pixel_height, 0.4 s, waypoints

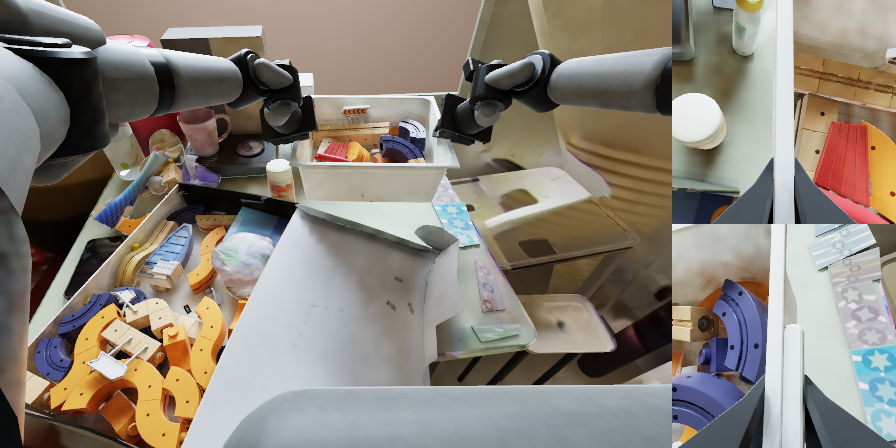R 216 352 604, -22 72 65, 95 30 -1, 20. L -66 361 610, 23 74 63, 96 -27 -3, 9. Base. Camera 608, 0 71 70, 100 -1 0

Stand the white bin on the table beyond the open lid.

R441134255500500500480 L303135247500500500491 B510483507
